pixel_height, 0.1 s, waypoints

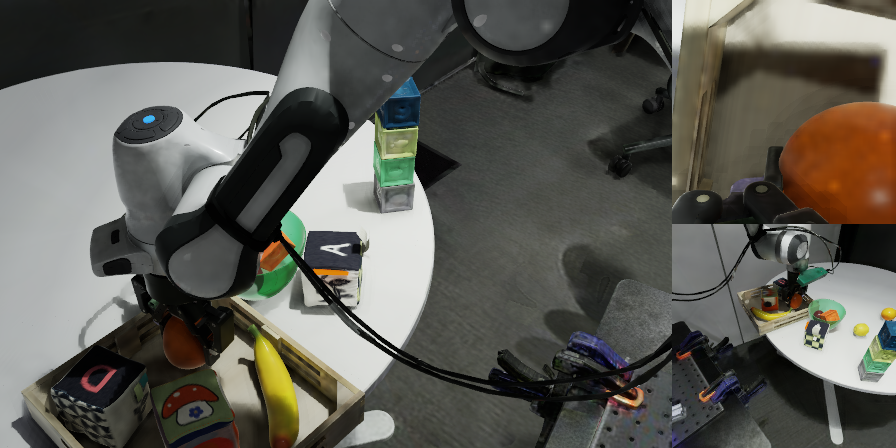R -187 793 655, 0 100 0, 84 0 -54, 69. Camera 830, 0 66 75, 100 0 0

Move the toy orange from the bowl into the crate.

R191346038499500500516
